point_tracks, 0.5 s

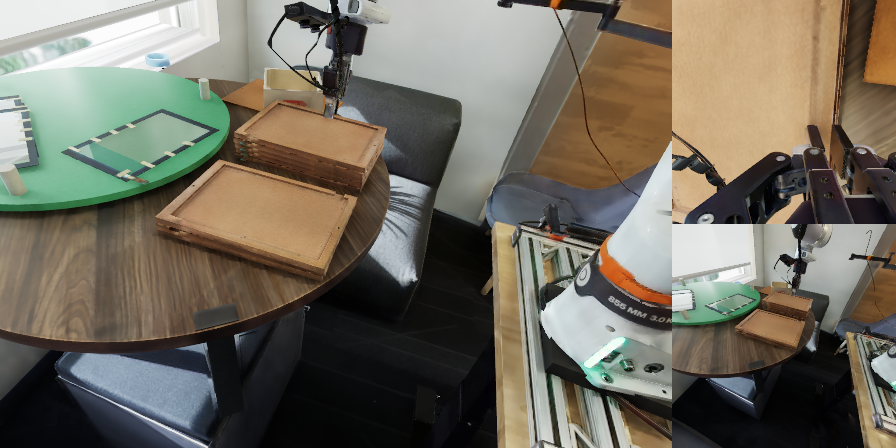R -11 -232 780, -21 90 39, 27 -33 91, 14. Camera 391, 12 -76 -65
0: (343.8, 48.6, 0.734)
1: (328.5, 111.8, 0.765)
2: (333.0, 110.9, 0.795)

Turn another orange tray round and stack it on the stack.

0: (344.2, 47.3, 0.732)
1: (327.8, 111.1, 0.756)
2: (334.6, 109.7, 0.801)
